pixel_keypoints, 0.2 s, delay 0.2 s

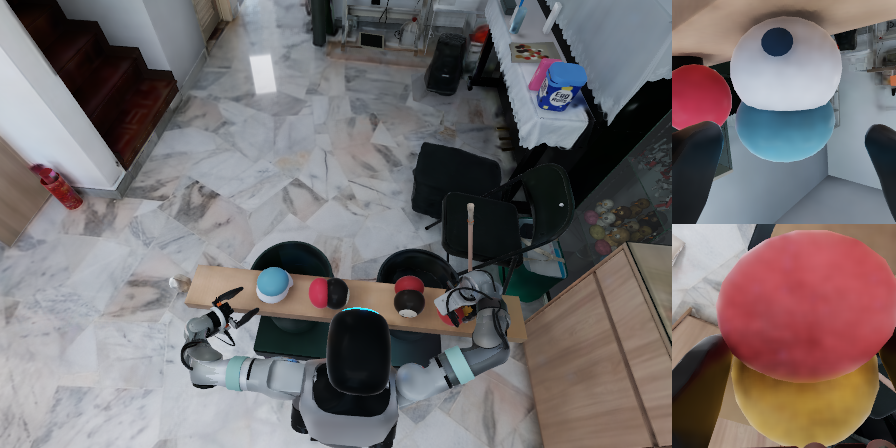R 356 241 1022, 3 54 84, -42 -75 50, 75. L -265 230 1046, 67 -33 67, -66 -67 33, 75. Camera 1869, 1 -57 -82

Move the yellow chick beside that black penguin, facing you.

R630595507623639507616600503 L376645500403597500422632500
